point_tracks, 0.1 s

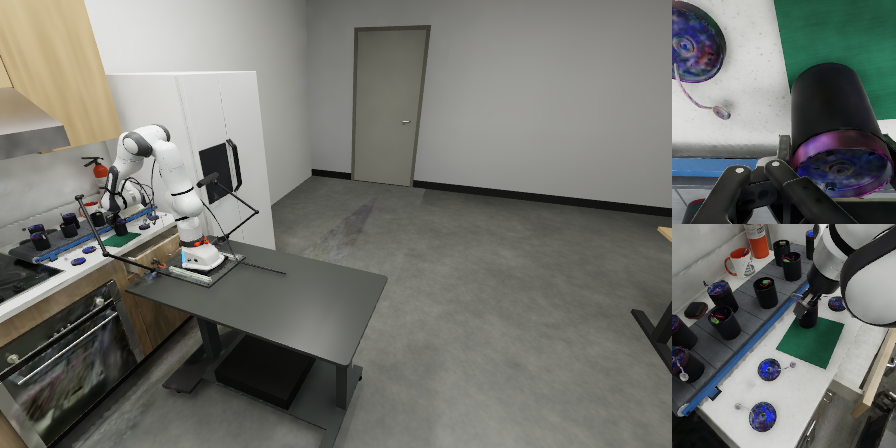R -1252 5 1846, -40 73 56, -37 43 -82, 62. Camera 1081, 0 -89 -45
0: (119.0, 209.2, 1.779)
1: (125.2, 221.8, 1.880)
2: (111.9, 228.0, 1.813)

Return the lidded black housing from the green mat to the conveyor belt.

0: (118.1, 207.8, 1.775)
1: (121.0, 222.1, 1.859)
2: (114.1, 225.2, 1.824)
